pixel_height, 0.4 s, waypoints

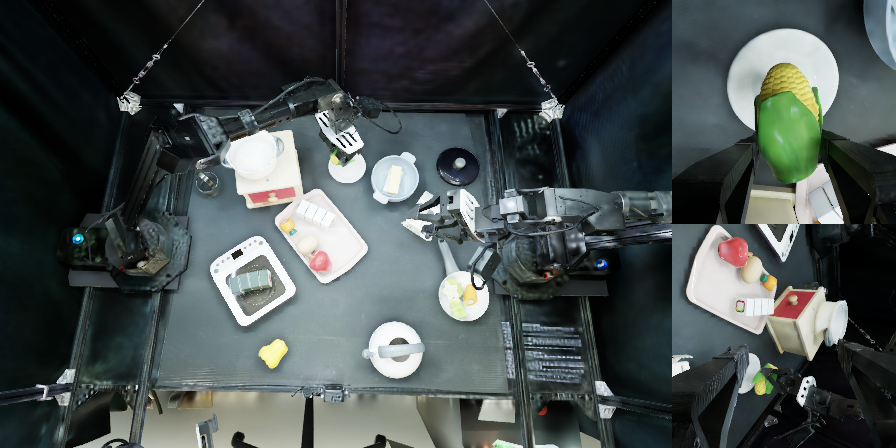R 157 706 220, -82 57 3, -56 -81 17, 60. L 9 909 455, 11 98 -17, 54 -20 -82, 37. Camera 972, 0 96 29, 100 0 0

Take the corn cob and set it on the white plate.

R419222265500500500501 L341160058500501499480
